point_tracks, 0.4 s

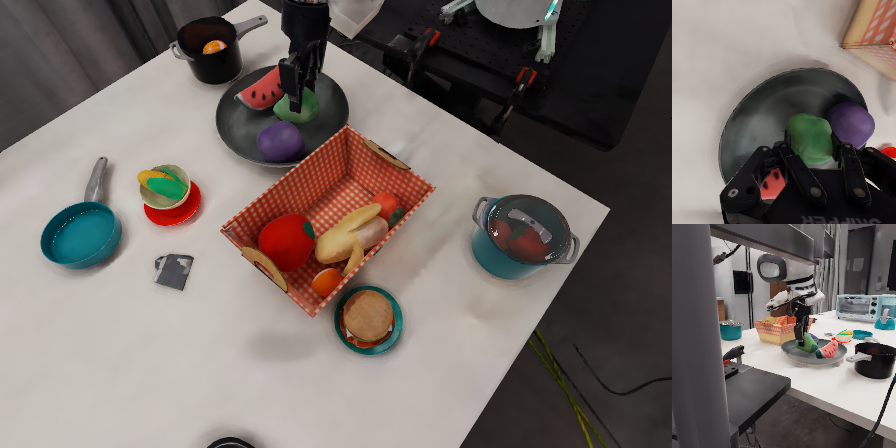R -61 -223 658, -11 68 72, -35 65 -67, 51. Camera 550, 0 -45 -89
0: (305.7, 29.8, 0.571)
1: (310.1, 92.6, 0.681)
2: (294.0, 109.3, 0.634)

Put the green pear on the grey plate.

0: (306.8, 29.2, 0.573)
1: (313.8, 89.1, 0.692)
2: (291.5, 112.0, 0.627)
